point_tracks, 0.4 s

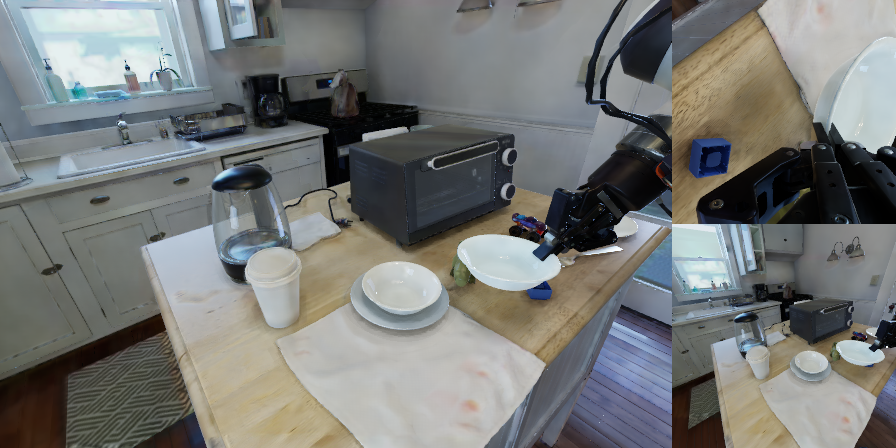R 316 44 491, -61 73 30, -79 -52 -33, 4. Camera 404, -6 -89 -46
0: (614.4, 192.4, 0.454)
1: (550.1, 257.0, 0.495)
2: (540.9, 249.2, 0.487)

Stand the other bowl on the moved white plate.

0: (625.8, 179.4, 0.491)
1: (562.9, 238.9, 0.532)
2: (556.1, 232.7, 0.525)
